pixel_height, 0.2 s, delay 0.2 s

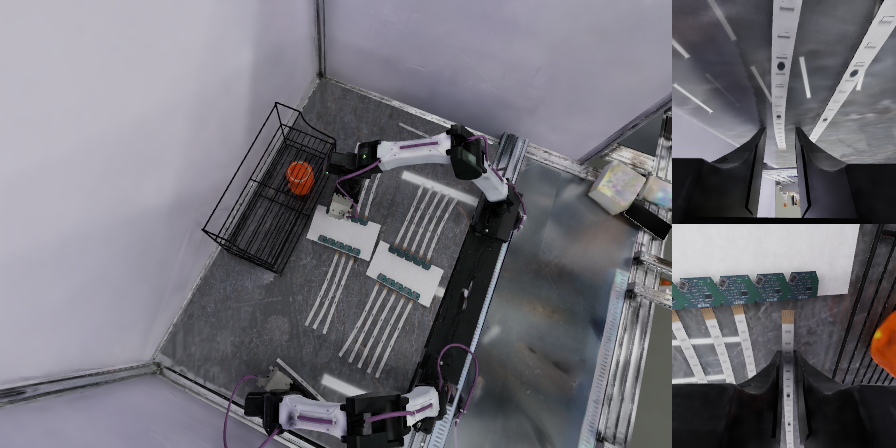R 25 1095 449, -29 92 -25, -93 -21 31, 8. L -61 1130 -186, 16 98 -11, 61 -1 79, 25. Camera 1142, 1 95 31, 100 -1 0

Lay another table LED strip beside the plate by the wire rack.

R345198022501502494492 L312410012500500500501
